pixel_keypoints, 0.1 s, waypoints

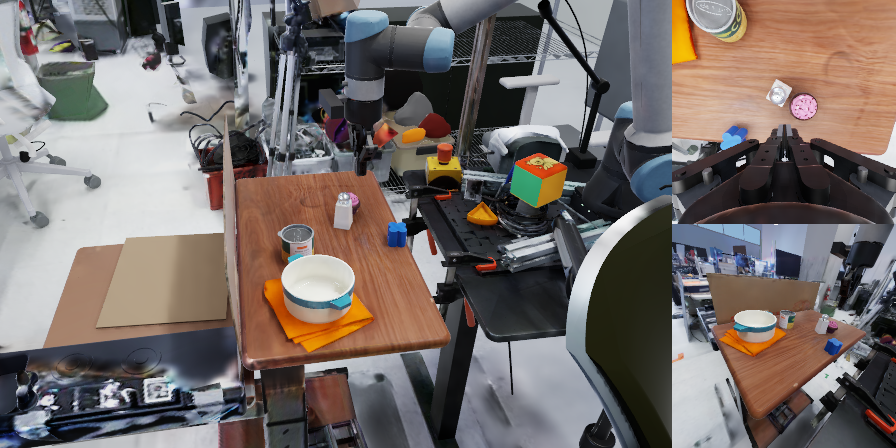R 51 -120 1139, -1 83 56, -27 -54 80, 1. Camera 675, 2 -83 -56

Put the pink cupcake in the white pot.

R526333502529424488519405515
